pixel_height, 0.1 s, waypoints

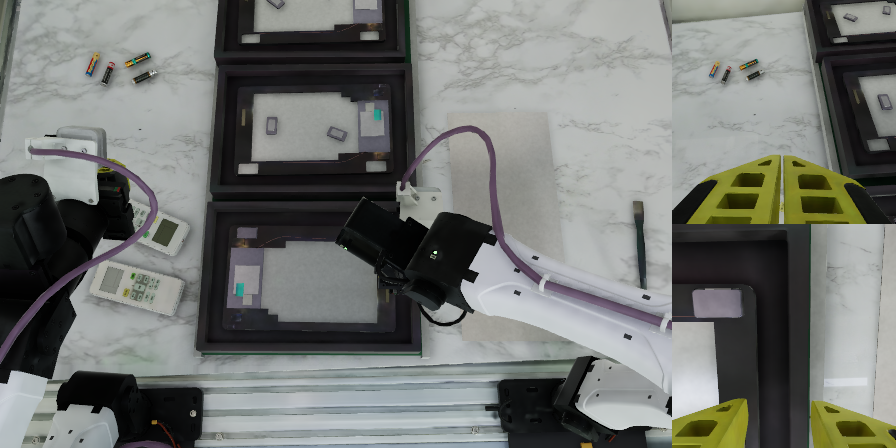R 78 774 186, -1 96 27, 100 2 -2, 31. L -287 643 277, 5 51 86, 100 4 -8, 0. Camera 856, -2 95 30, 100 3 0

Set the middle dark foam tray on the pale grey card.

R417182132498499497513 L110167214499502500500
